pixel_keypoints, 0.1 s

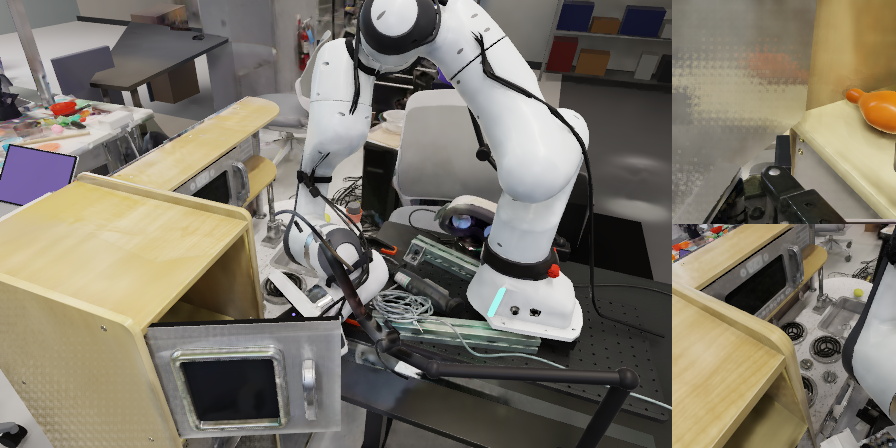R -180 261 736, -77 51 -37, -62 -48 62, 61. Camera 857, 0 -83 -56

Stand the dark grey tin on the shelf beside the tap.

R488608526460703524427664521
